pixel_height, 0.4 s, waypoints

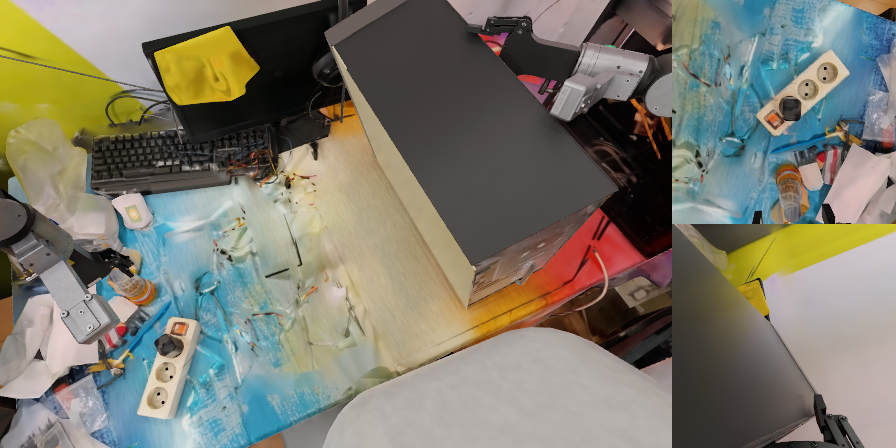R 201 378 488, -90 8 42, 9 -93 37, 31. L -374 603 194, 0 100 -1, -73 -1 -68, 59. Camera 832, 0 89 45, 100 0 0

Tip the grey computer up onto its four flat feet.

R489042453500501507469 L109285228500500500501
